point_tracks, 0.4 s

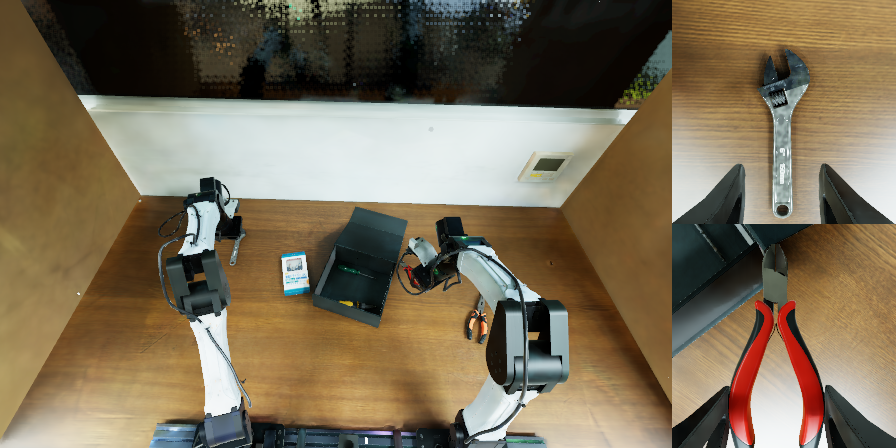R 238 155 902, -22 41 88, 83 -39 39, 52. L -334 38 1024, 0 37 93, 100 0 0, 40. Camera 901, 2 -62 -78
0: (442.3, 266.6, 0.796)
1: (410.9, 285.0, 0.888)
2: (429.4, 273.2, 0.916)
10: (218.8, 221.6, 0.913)
11: (240.9, 235.7, 1.025)
12: (222.2, 235.8, 1.024)

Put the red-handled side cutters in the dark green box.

0: (427.4, 254.1, 0.771)
1: (400.7, 270.6, 0.870)
2: (407.4, 263.6, 0.884)
10: (218.3, 221.7, 0.913)
11: (240.5, 235.8, 1.024)
12: (221.6, 235.9, 1.024)
